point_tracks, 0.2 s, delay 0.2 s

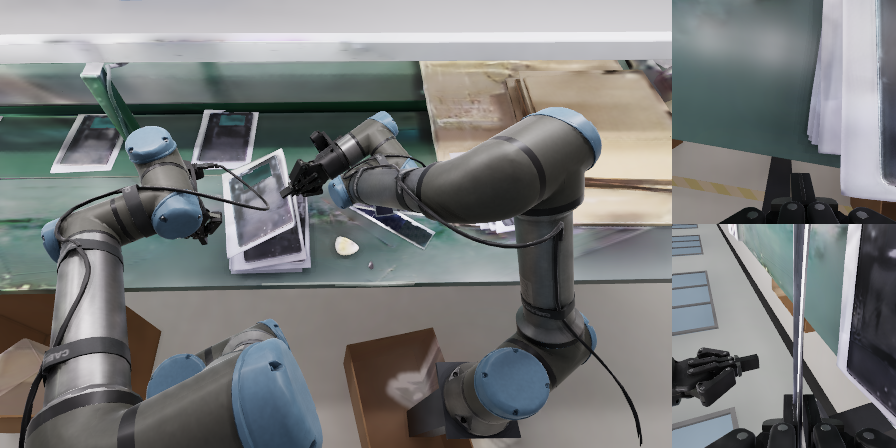R -127 -76 949, -83 56 3, 35 47 81, 8. L -314 35 885, 0 53 85, 98 -17 10, 0. Camera 941, -1 -53 -85
0: (325.1, 167.5, 0.945)
1: (283.6, 191.3, 0.937)
2: (288.6, 197.2, 0.960)
10: (186.0, 210.3, 0.783)
11: (207.8, 238.0, 0.886)
12: (199.0, 239.5, 0.884)

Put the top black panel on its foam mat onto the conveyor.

0: (323.4, 159.5, 0.963)
1: (283.3, 183.5, 0.959)
2: (286.8, 187.7, 0.975)
10: (185.9, 210.4, 0.785)
11: (207.6, 238.2, 0.887)
12: (199.0, 239.7, 0.885)
